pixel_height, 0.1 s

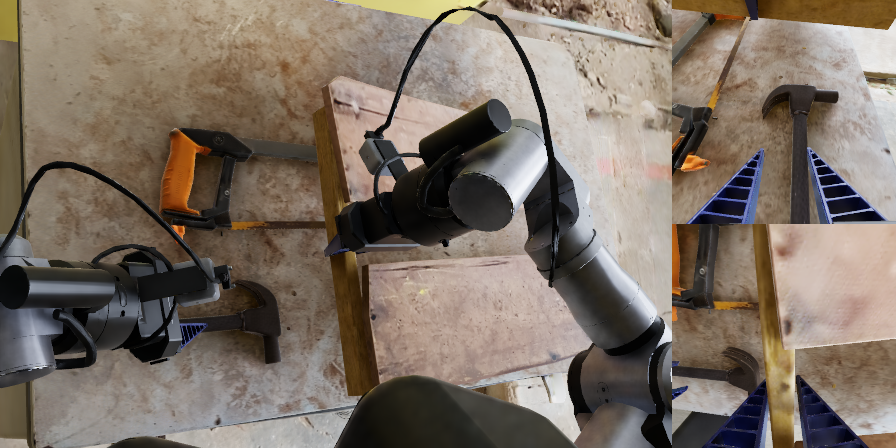R 424 759 226, -14 99 -1, 97 14 17, 27. L 256 809 146, 82 54 17, 23 -5 -97, 45. Camera 860, 46 84 29, 87 -49 0

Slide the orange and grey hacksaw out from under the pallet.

R338250101500500500473 L203281067494486508501
